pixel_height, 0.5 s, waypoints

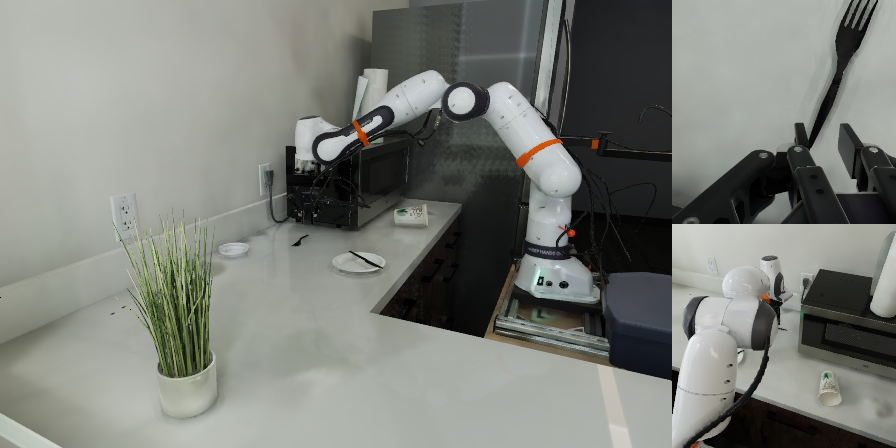R -97 377 1372, -2 100 9, -100 -2 2, 28. Camera 447, 0 27 96, 100 0 0

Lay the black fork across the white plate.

R303220072490530498501
